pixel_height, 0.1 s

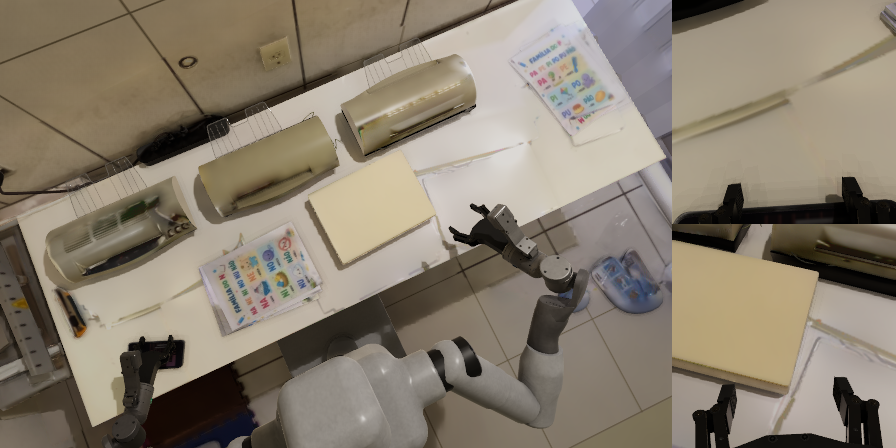R 316 1087 182, -57 58 57, 70 -2 72, 72. L -508 1280 -131, -4 61 79, 100 0 5, 72. Camera 1301, 0 99 15, 100 0 0

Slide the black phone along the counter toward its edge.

L156354018499504500500
